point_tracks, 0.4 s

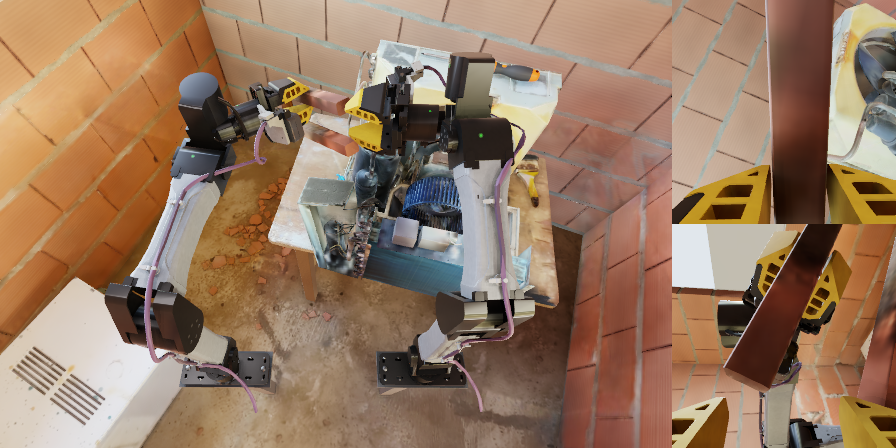R 30 -171 590, -98 -10 20, 14 40 91, 52. L -56 -227 651, 89 -41 21, 21 76 61, 23. Camera 916, 1 -47 -88
0: (429.4, 123.1, 0.566)
1: (352.1, 104.4, 0.557)
2: (356.2, 133.6, 0.622)
10: (242.8, 121.6, 0.626)
11: (308.2, 109.8, 0.665)
12: (302.0, 86.5, 0.638)

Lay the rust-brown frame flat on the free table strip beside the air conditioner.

0: (426.7, 125.4, 0.580)
1: (351.2, 106.6, 0.579)
2: (357.1, 136.7, 0.642)
10: (239.1, 116.9, 0.604)
11: (305.6, 95.2, 0.626)
12: (302.2, 84.2, 0.613)
